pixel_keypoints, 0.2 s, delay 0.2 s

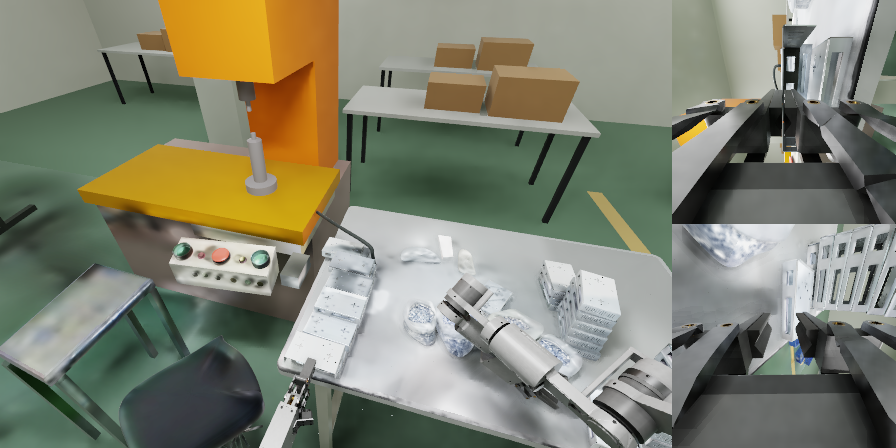R 522 408 742, 78 61 10, 51 -54 -67, 29. L -63 348 779, 32 -58 75, -1 79 61, 2. Base. Camera 828, 0 -79 -61

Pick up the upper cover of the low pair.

R699729505729780490753774481 L453788500474715497474710503 B500500500
